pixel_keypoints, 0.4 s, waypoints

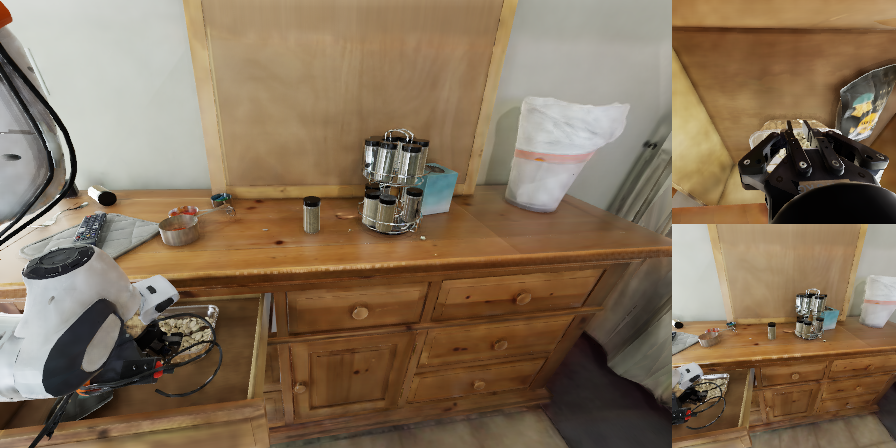R -378 289 584, -9 71 70, -99 3 -16, 24. Camera 369, 5 -88 -48

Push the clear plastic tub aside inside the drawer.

R307664534339694532321697534
